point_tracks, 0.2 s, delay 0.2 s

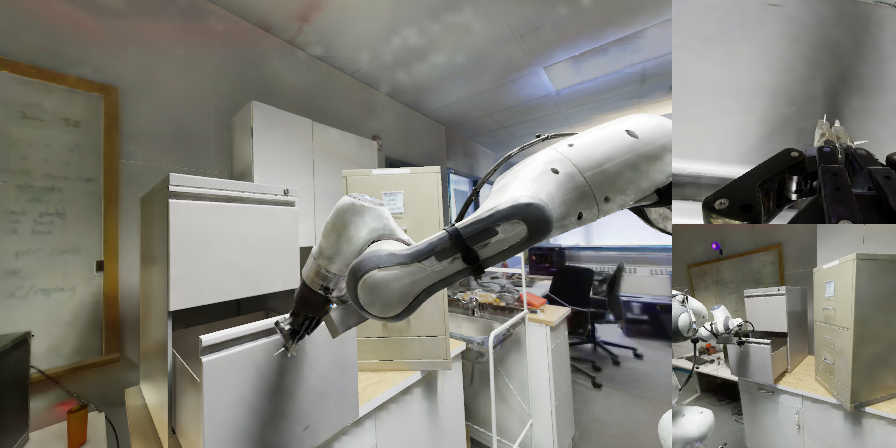R -96 249 553, -43 84 32, -61 -1 -79, 0. Camera 682, -4 -100 5
0: (312.8, 301.8, 0.514)
1: (292.7, 344.1, 0.561)
2: (285.4, 347.5, 0.545)

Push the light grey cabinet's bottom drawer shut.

0: (280.2, 293.2, 0.606)
1: (264.7, 330.3, 0.651)
2: (257.8, 332.9, 0.635)
